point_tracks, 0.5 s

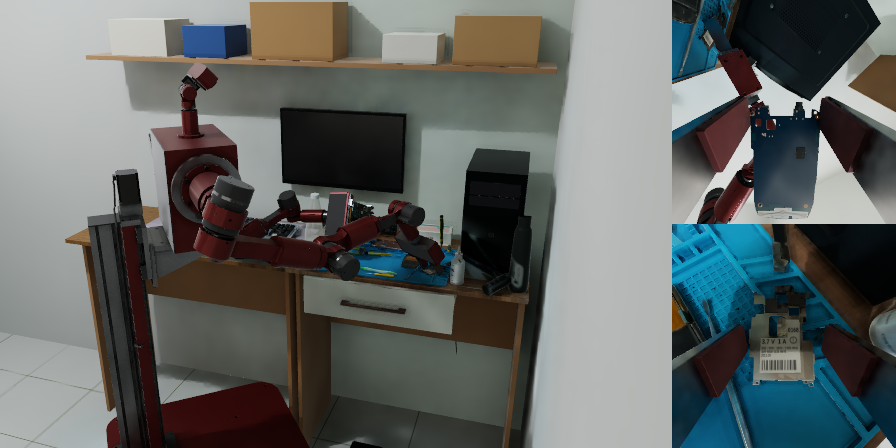R 317 144 2020, 46 66 60, 60 26 -76, 64. L 110 -26 2063, 91 1 -42, 12 -96 23, 55. Camera 848, 0 -94 -34
0: (418.0, 244.4, 1.948)
1: (423.0, 263.5, 2.051)
2: (441.1, 271.6, 1.988)
10: (336.3, 216.2, 2.114)
11: (369.6, 205.6, 2.072)
12: (367.2, 226.9, 2.054)

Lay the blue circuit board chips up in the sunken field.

0: (412.7, 228.8, 1.929)
1: (413.5, 246.6, 2.040)
2: (429.8, 258.6, 1.982)
10: (336.3, 216.2, 2.114)
11: (369.4, 207.4, 2.070)
12: (367.4, 225.2, 2.056)
